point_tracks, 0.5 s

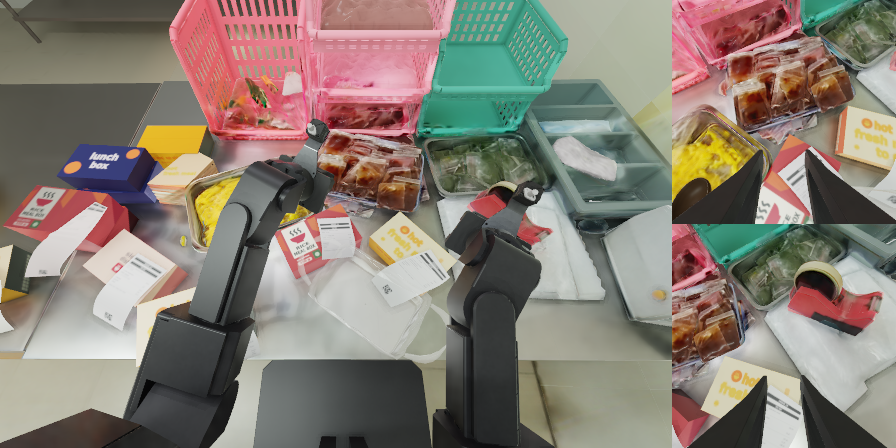R 252 12 490, 30 -24 92, 85 51 -14, 28. L -27 -85 534, 39 -21 90, 84 47 -26, 35. Base. Camera 626, 0 -49 -87
0: (491.1, 252.8, 0.379)
1: (463.6, 223.6, 0.494)
2: (488.3, 237.3, 0.487)
10: (289.1, 185.6, 0.426)
11: (334.1, 186.7, 0.527)
12: (310.8, 174.6, 0.541)
base: (0.000, 0.000, 0.000)

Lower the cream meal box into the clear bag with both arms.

0: (486.5, 267.9, 0.374)
1: (467.0, 247.6, 0.489)
2: (478.3, 256.2, 0.485)
10: (325.9, 176.9, 0.442)
11: (361.5, 188.7, 0.542)
12: (351.0, 181.5, 0.553)
